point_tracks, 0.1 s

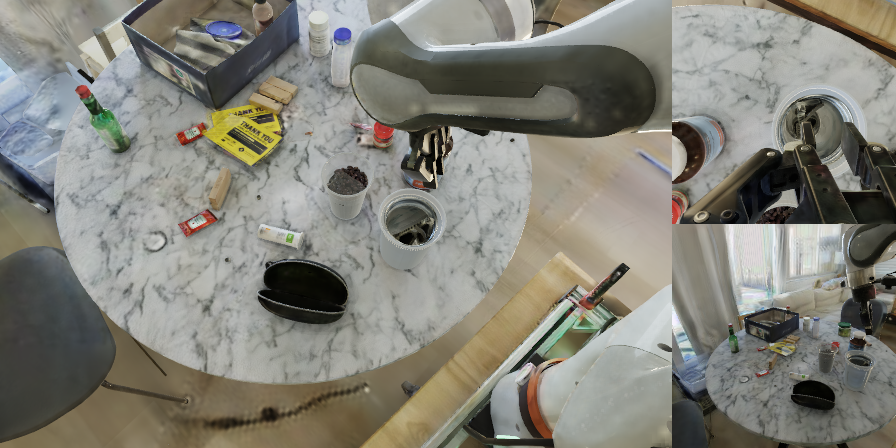R 147 -75 699, 26 60 76, -44 77 -46, 27. Camera 844, 0 -45 -89
0: (424.4, 112.4, 0.608)
1: (438.7, 163.4, 0.710)
2: (427.9, 185.7, 0.689)

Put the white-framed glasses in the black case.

0: (390.4, 139.6, 0.639)
1: (415.7, 175.3, 0.742)
2: (408.4, 200.0, 0.724)
